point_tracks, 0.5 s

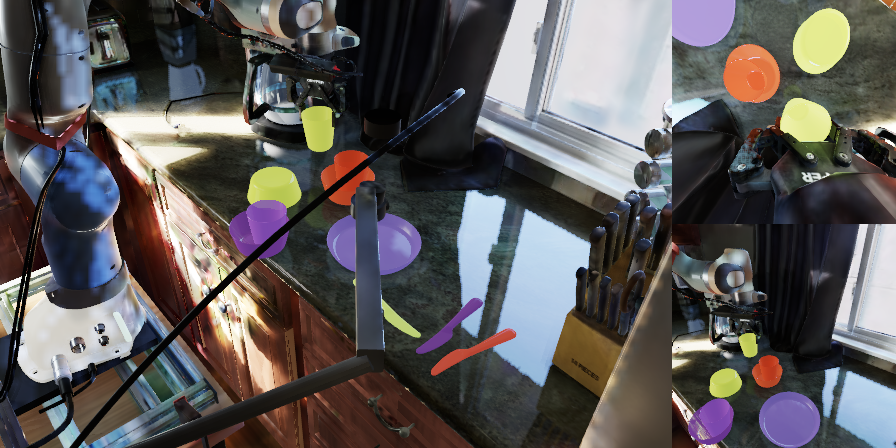R -38 -232 1334, 2 80 60, -91 -23 34, 77. Camera 746, 0 -80 -60
0: (316.9, 71.0, 1.262)
1: (338.7, 125.3, 1.318)
2: (299.9, 118.1, 1.350)

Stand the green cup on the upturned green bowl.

0: (283.5, 65.5, 1.180)
1: (297.6, 123.1, 1.240)
2: (275.7, 116.6, 1.264)
